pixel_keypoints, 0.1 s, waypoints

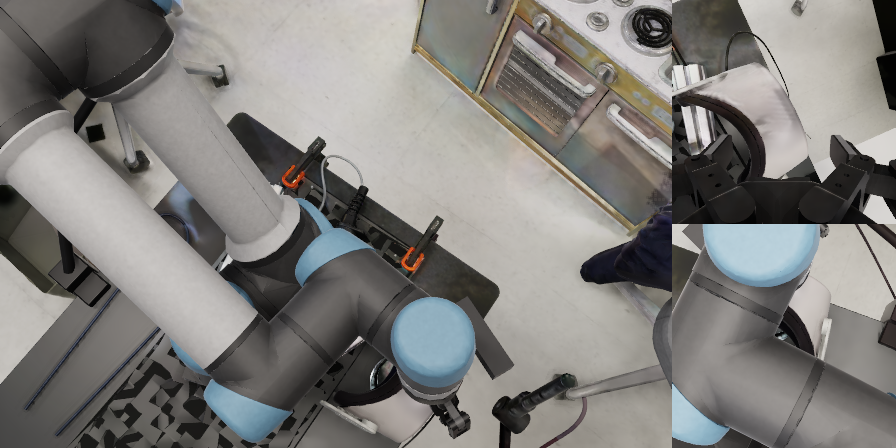R 123 215 828, 12 39 92, 48 78 -39, 85. Camera 1073, 0 -32 -95

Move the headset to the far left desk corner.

R580709543553697534611774538
